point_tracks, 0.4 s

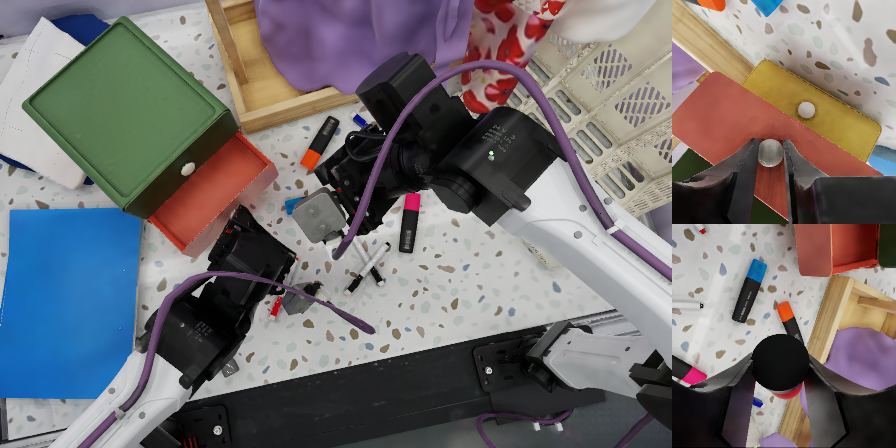R 9 -62 576, -64 14 76, -53 -79 -30, 39. L -140 -6 657, 7 -50 86, -56 70 45, 21. Camera 758, 0 -18 -98
0: (413.4, 152.0, 0.485)
1: (354.5, 194.6, 0.585)
2: (330.6, 157.3, 0.567)
10: (218.1, 266.9, 0.553)
11: (235.8, 229.4, 0.666)
12: (248.7, 209.9, 0.648)

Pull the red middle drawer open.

0: (413.2, 152.1, 0.485)
1: (346.6, 182.7, 0.579)
2: (338.5, 170.1, 0.573)
10: (234.6, 290.1, 0.546)
11: (254.8, 242.8, 0.654)
12: (261.3, 233.7, 0.644)
